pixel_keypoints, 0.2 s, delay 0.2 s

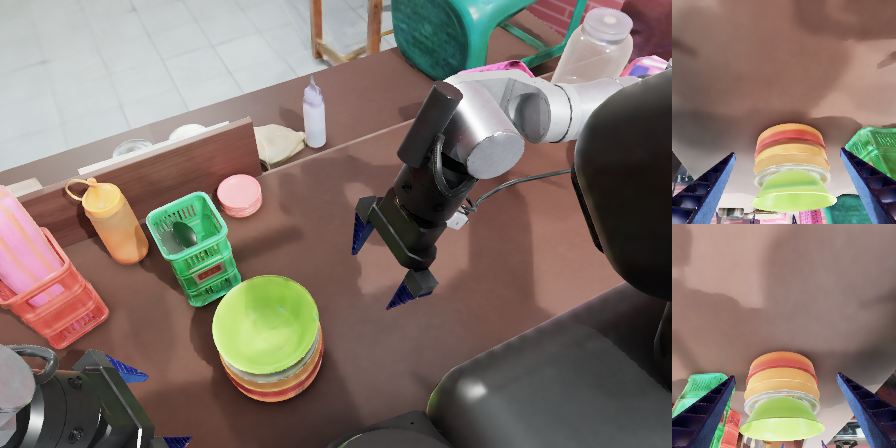R 57 79 753, -30 67 68, 46 72 -51, 103. L -223 237 643, 27 33 91, -68 -60 42, 103. Camera 783, 0 -58 -81

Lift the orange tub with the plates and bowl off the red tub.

R562515512513546511551643510 L278769530315719524366824526
